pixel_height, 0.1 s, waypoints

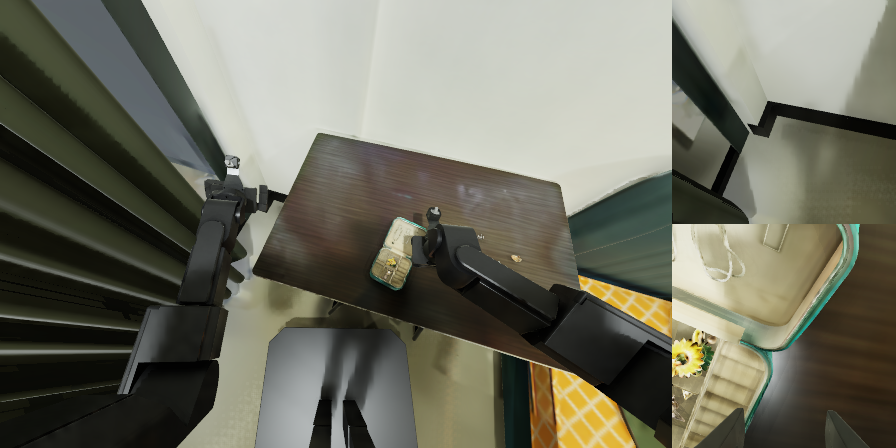R 233 564 205, 1 99 13, 99 0 -11, 35. L -247 511 393, -10 55 83, 99 17 1, 99. Base. Camera 643, 2 88 48, 100 -2 0

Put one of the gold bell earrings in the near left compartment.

R454268079494458503501 L244188132500500500500 B500500500
